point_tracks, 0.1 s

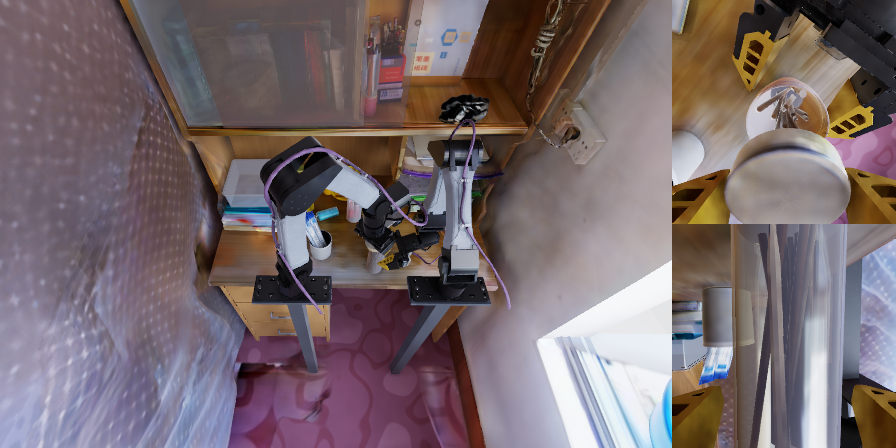R 140 95 1021, -93 32 19, 15 78 -61, 70. L 117 55 940, 12 49 86, 69 58 -43, 56. Camera 965, 0 -60 -80
0: (414.3, 241.7, 0.998)
1: (375.6, 241.9, 1.048)
2: (381.9, 264.8, 0.993)
10: (373.9, 222.7, 0.837)
11: (384.2, 250.2, 0.924)
12: (365.5, 234.8, 0.956)

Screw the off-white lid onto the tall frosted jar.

0: (413.3, 241.7, 0.999)
1: (375.1, 244.3, 1.043)
2: (380.6, 263.0, 0.999)
10: (374.9, 221.5, 0.837)
11: (384.3, 247.7, 0.926)
12: (368.1, 234.6, 0.954)
